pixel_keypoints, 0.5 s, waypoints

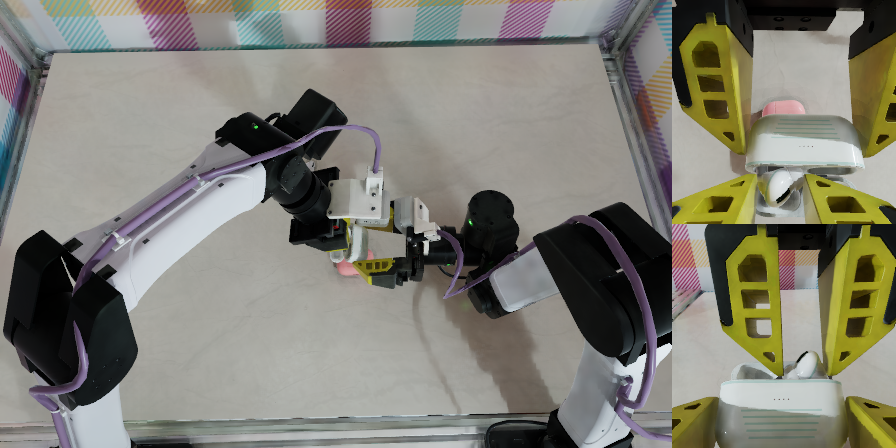R 37 29 765, -100 -2 10, 6 -90 43, 60. L 9 9 754, 45 41 80, -5 90 -43, 22. Camera 812, -1 -42 -91

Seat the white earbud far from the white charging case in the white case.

R607532500523549511524512488 L465454501506538495507487503
